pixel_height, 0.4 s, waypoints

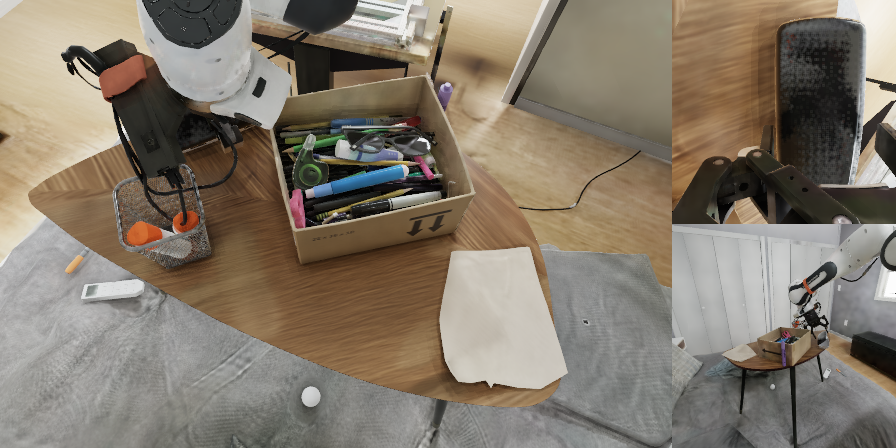R -179 494 428, -23 87 44, -40 -49 77, 75. Camera 552, 0 90 44, 100 0 0

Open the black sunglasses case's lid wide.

R210099064464500480501
